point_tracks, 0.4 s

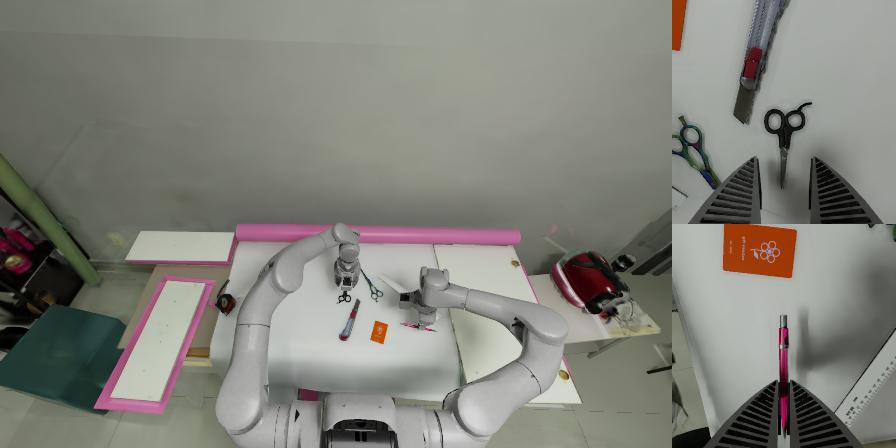R 330 398 1207, 9 68 72, 22 -72 66, 8. L 42 256 1322, -1 56 83, -100 -6 2, 53. Camera 1227, 2 -66 -75
0: (424.6, 311.8, 1.120)
1: (420.8, 329.9, 1.198)
2: (421.1, 323.2, 1.216)
10: (347.0, 271.8, 1.223)
11: (337.3, 283.6, 1.323)
12: (354.4, 284.7, 1.321)

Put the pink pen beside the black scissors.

0: (425.0, 311.6, 1.119)
1: (421.3, 328.8, 1.199)
2: (421.5, 324.0, 1.213)
10: (347.0, 271.8, 1.223)
11: (337.1, 283.6, 1.323)
12: (354.6, 284.7, 1.321)
